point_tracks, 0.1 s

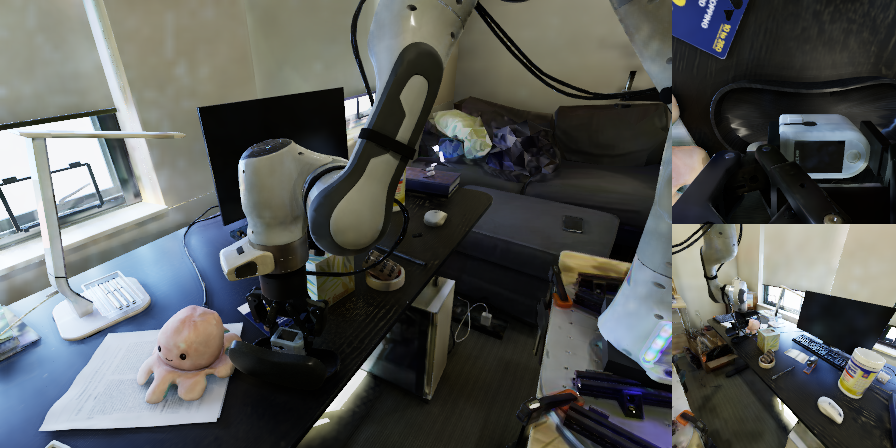R -77 206 628, 4 90 44, 94 11 -32, 60. Camera 519, -5 -89 -44
0: (284.4, 285.1, 0.575)
1: (271.6, 336.4, 0.641)
2: (312.9, 346.1, 0.615)

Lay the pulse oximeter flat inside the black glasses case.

0: (284.4, 287.4, 0.578)
1: (282.1, 340.7, 0.637)
2: (302.8, 345.3, 0.624)
